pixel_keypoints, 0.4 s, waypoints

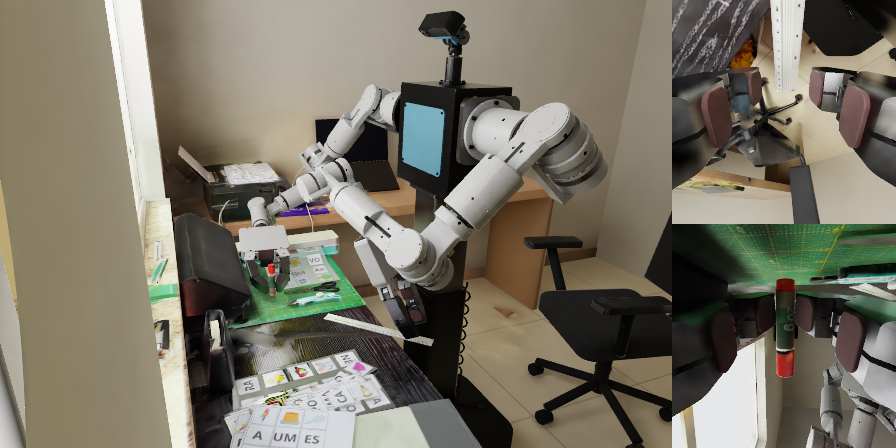R -188 190 1405, 24 59 -77, 97 -11 21, 24. L 207 268 1232, 42 90 12, 45 -32 83, 64. Camera 711, 0 -94 -34

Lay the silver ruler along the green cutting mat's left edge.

R431556501431597502442594500 L562595502585642504575669499
